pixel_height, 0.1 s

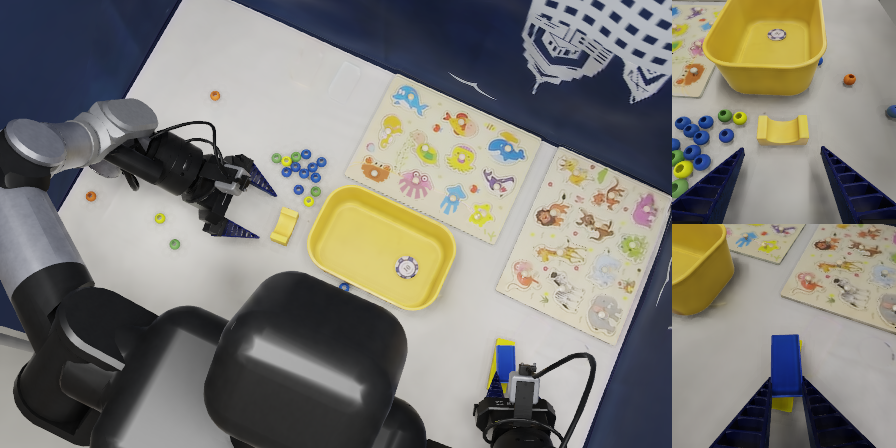R 281 1345 84, 2 67 74, 100 0 -2, 30. L -126 1352 363, 76 57 -30, -36 0 -93, 79. Camera 1397, 0 97 25, 100 0 0

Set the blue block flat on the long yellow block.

R506377049500500500489 L266215040500500500501
